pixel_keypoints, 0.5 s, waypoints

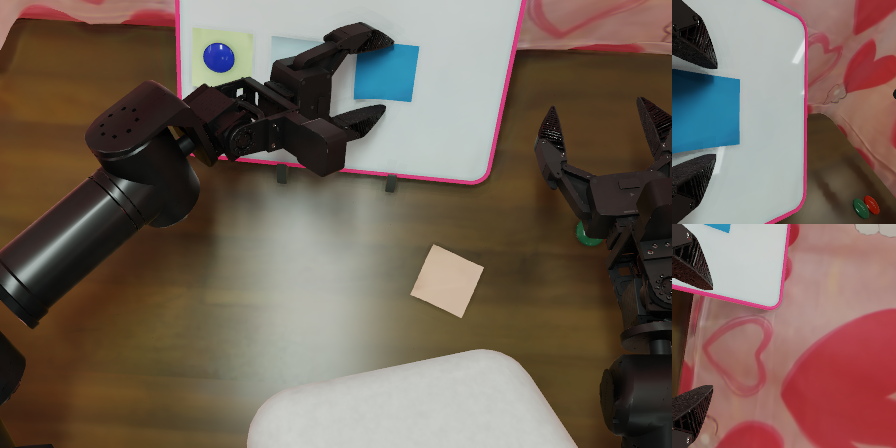R 289 -141 937, -9 -88 46, 100 -10 0, 92. L 66 -186 1039, 78 -29 55, -8 83 56, 83. Camera 1122, 0 -17 -99

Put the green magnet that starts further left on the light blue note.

L474336454548363459559241454
